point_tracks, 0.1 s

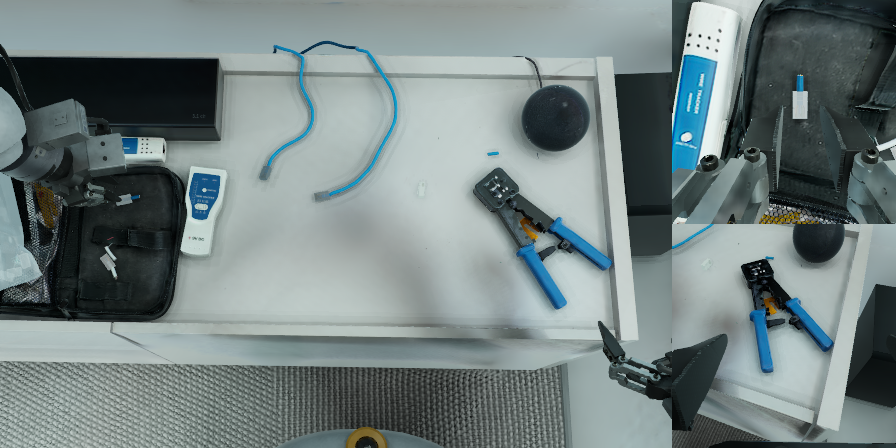R 368 106 935, -24 -63 74, 96 -27 7, 98. L -315 -48 1086, 24 20 95, 23 94 -26, 26. Camera 1091, 0 -27 -96
0: (694.0, 388.3, 0.846)
1: (591.7, 324.7, 0.930)
2: (681.6, 297.4, 0.939)
10: (65.5, 167.3, 0.972)
11: (116.8, 205.6, 1.080)
12: (111.8, 175.4, 1.092)

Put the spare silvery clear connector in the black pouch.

10: (65.5, 167.3, 0.972)
11: (116.9, 206.1, 1.080)
12: (111.7, 174.9, 1.092)
